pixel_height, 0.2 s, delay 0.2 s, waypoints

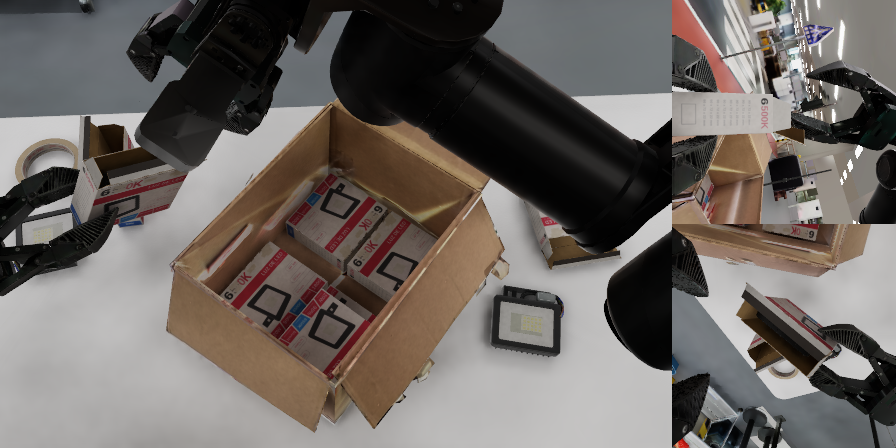R -152 509 421, -46 84 29, -78 -54 30, 70. L -249 594 358, 87 -3 49, 48 24 -84, 37. Camera 838, 0 88 48, 100 0 0

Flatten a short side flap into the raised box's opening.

R199102315472523508489 L109200238506498504483
